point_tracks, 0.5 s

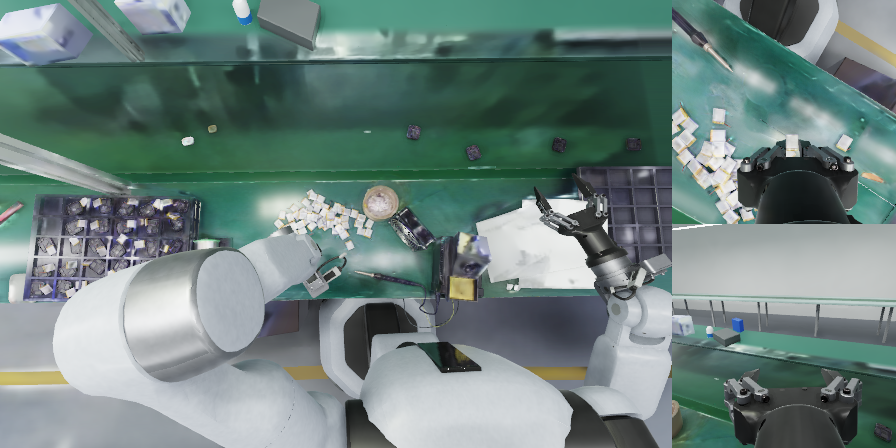R 479 -92 693, -32 -88 35, 94 -33 3, 90. L -81 93 888, -1 10 99, -84 54 -6, 18. Camera 931, 0 -11 -99
0: (587.4, 230.5, 0.651)
1: (531.5, 190.1, 0.692)
2: (577.7, 173.8, 0.695)
10: (303.0, 257.3, 0.768)
11: (301.5, 261.1, 0.886)
12: (313.0, 253.5, 0.889)

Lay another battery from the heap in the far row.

10: (291.5, 272.1, 0.776)
11: (293.1, 270.9, 0.895)
12: (301.9, 270.3, 0.895)
